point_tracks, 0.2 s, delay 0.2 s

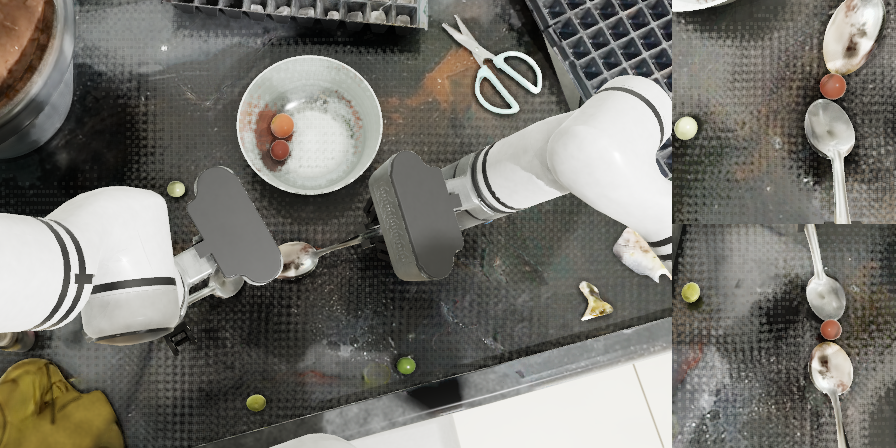R 35 11 829, -47 23 85, -30 -95 9, 10. L -168 87 810, -14 17 98, 50 86 -8, 13. Camera 873, 2 -20 -98
0: (438.3, 205.3, 0.726)
1: (375.2, 248.7, 0.827)
2: (366.2, 220.5, 0.830)
10: (157.7, 303.1, 0.693)
11: (174.9, 325.9, 0.809)
12: (159.1, 297.4, 0.812)

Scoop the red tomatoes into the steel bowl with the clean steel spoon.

0: (422.9, 208.0, 0.725)
1: (360.1, 246.3, 0.826)
2: (354.1, 227.6, 0.828)
10: (166.5, 301.0, 0.692)
11: (179.4, 318.3, 0.809)
12: (169.6, 300.9, 0.810)
